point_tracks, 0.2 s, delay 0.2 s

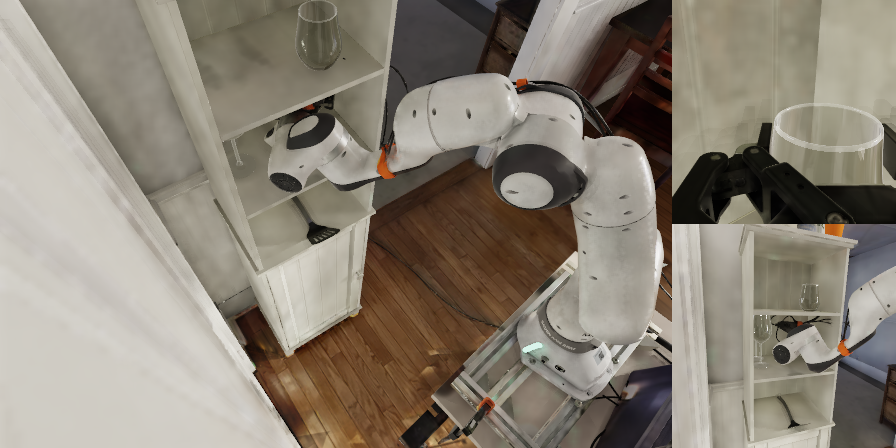R -66 -364 1038, 9 -82 56, 100 8 -6, 75. Camera 1396, 0 -53 -85
0: (302.4, 109.3, 0.971)
1: (290.3, 75.8, 1.041)
2: (328.2, 77.9, 1.036)

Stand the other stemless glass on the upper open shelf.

0: (302.7, 105.7, 0.958)
1: (298.6, 72.6, 1.027)
2: (320.8, 73.9, 1.024)
